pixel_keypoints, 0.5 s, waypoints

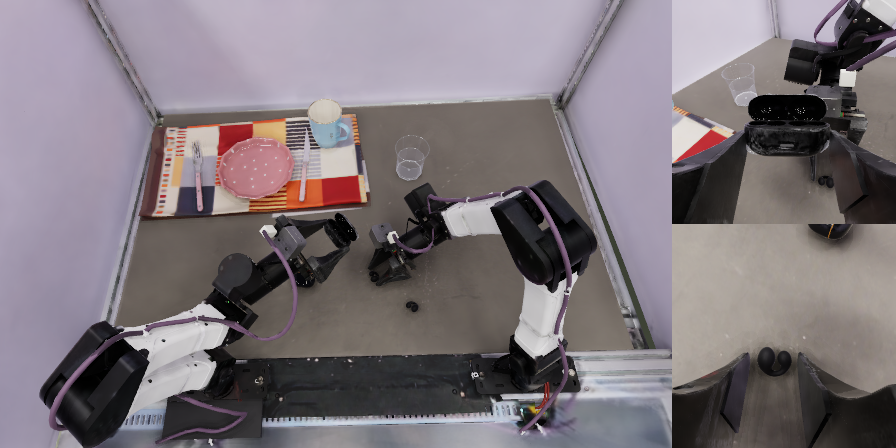R 90 111 1006, -82 52 24, -36 -79 49, 41. L -6 23 854, 81 -57 13, 58 73 -36, 67. Camera 951, -5 -50 -87

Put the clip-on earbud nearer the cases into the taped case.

R586532497543584503536561493 L445573500504532509490505492
